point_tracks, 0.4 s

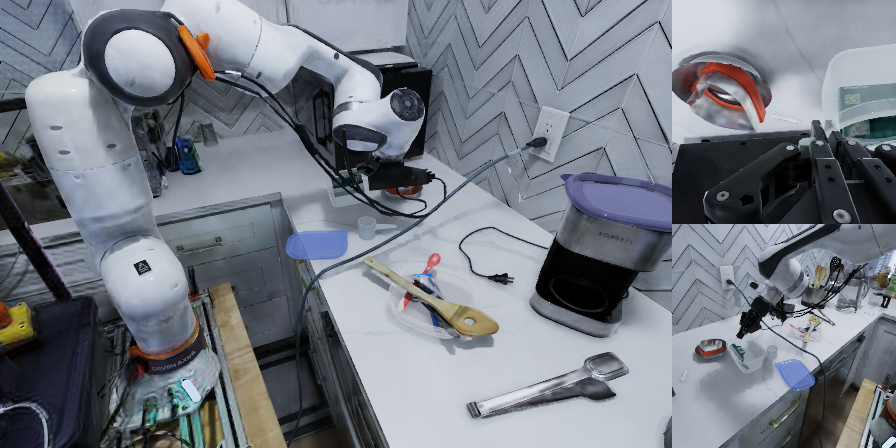R 112 -140 942, -5 24 97, -99 13 -9, 7. Camera 544, -4 -82 -56
0: (383.5, 156.3, 0.826)
1: (380.0, 174.4, 0.944)
2: (370.7, 175.4, 0.941)

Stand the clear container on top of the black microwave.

0: (381.0, 146.9, 0.797)
1: (375.8, 166.9, 0.915)
2: (368.6, 167.6, 0.913)
